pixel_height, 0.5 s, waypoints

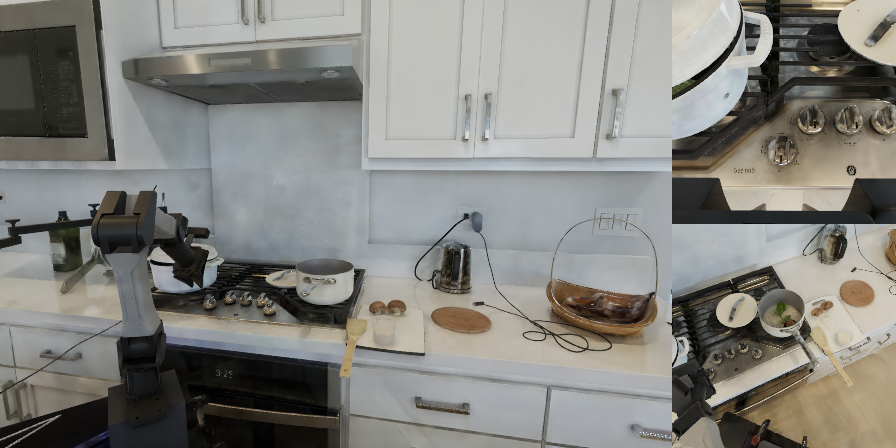R -445 380 1058, 15 69 71, 98 0 -20, 31. Camera 497, 0 17 99, 100 -1 0

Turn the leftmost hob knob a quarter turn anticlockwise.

R208296054500500500501
